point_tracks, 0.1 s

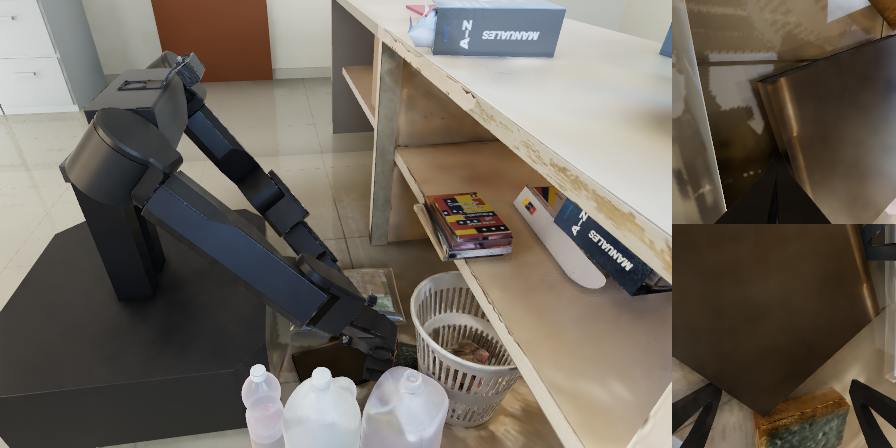R 114 358 1114, 1 56 83, 23 -81 54, 100. L 32 322 1210, 19 97 13, 7 12 -99, 0. Camera 573, 0 -83 -56
0: (382.6, 344.4, 1.014)
1: (374.9, 381.6, 1.082)
2: (382.6, 337.2, 1.146)
10: (339.2, 295.9, 1.195)
11: (347.5, 336.8, 1.200)
12: (346.8, 334.2, 1.220)

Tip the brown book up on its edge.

0: (381.5, 340.1, 1.022)
1: (373.2, 376.4, 1.092)
2: (380.5, 332.2, 1.155)
10: (340.6, 295.5, 1.188)
11: (349.8, 336.6, 1.191)
12: (349.2, 334.0, 1.211)
